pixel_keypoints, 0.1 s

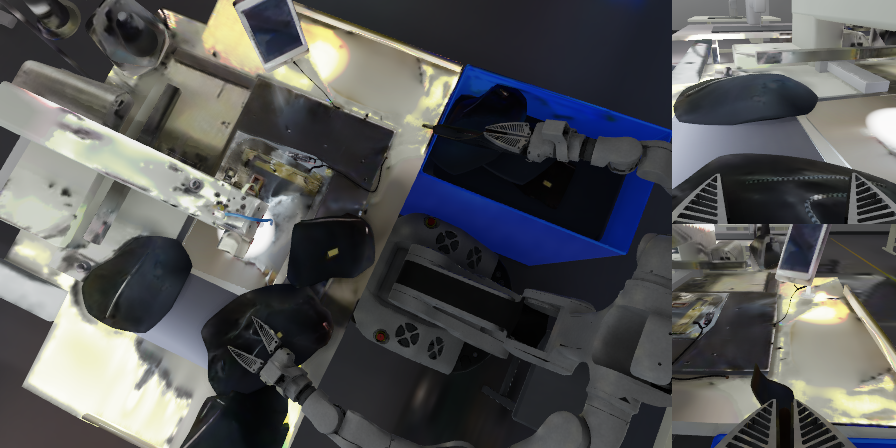R 431 -256 1338, -83 -26 49, 37 -92 14, 9. L -258 311 1344, -72 -52 45, 62 -77 11, 92. Camera 1462, 0 -15 -99

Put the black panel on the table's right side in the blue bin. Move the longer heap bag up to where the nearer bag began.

R702378501657371501659362500 L438705505419649504402679507
